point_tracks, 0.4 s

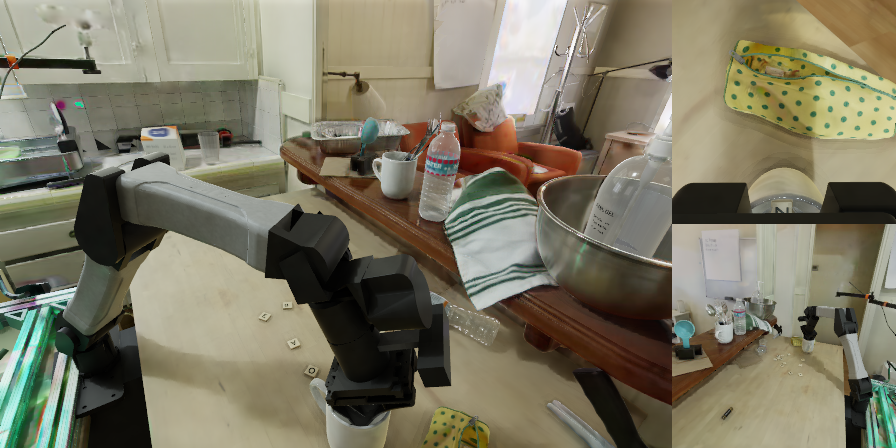R 31 249 443, 38 86 33, -26 44 -86, 15. Camera 488, 3 -88 -47
0: (323.0, 346.5, 0.404)
1: (362.2, 403.2, 0.458)
2: (356.8, 428.1, 0.428)

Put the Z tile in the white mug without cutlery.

0: (322.6, 346.1, 0.403)
1: (363.0, 398.9, 0.462)
2: (355.7, 432.7, 0.421)
